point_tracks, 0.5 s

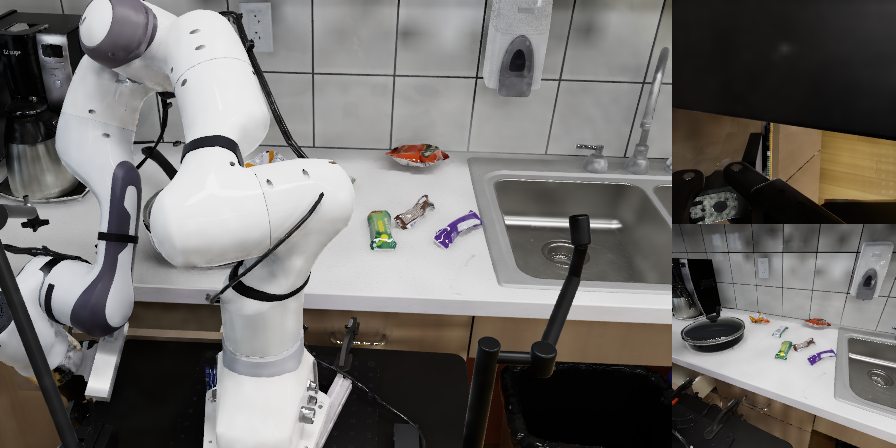R -416 315 1212, 18 56 81, -3 83 -56, 87. Camera 950, 1 -85 -52
0: (71.7, 374.3, 1.114)
1: (111.3, 371.0, 1.242)
2: (98.0, 429.1, 1.182)

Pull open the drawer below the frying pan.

0: (71.2, 339.7, 1.081)
1: (104.2, 350.9, 1.205)
2: (82.9, 406.0, 1.133)
